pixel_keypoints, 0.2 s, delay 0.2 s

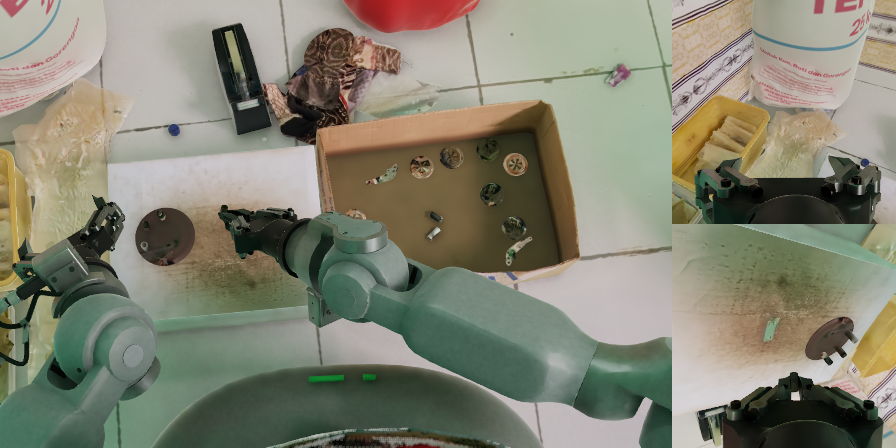R -149 -13 1128, -61 -23 76, -79 30 -54, 8. L -349 -6 1060, -42 -41 81, 82 -55 14, 96. Camera 1253, 0 -26 -97

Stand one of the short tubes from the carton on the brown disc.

R419532513372488502360501508 L243556500268454500185532500
